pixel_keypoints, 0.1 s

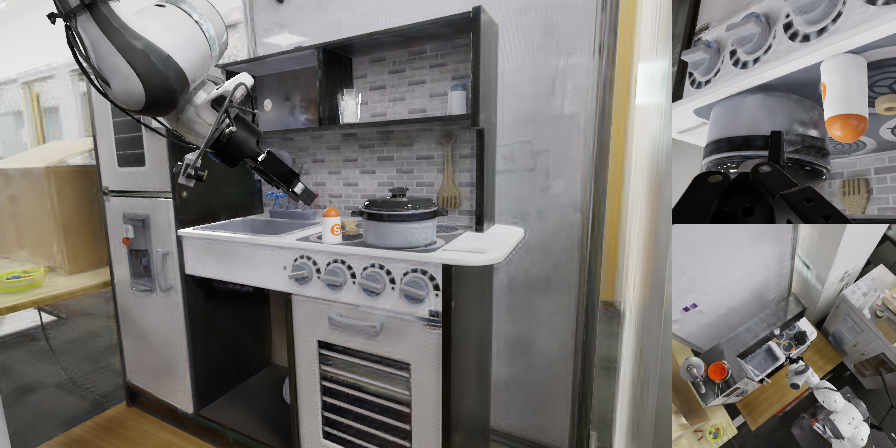R -52 -43 673, 73 60 33, -33 -11 94, 71. Camera 145, -4 -99 -16

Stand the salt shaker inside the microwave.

R410393503474469513460463504
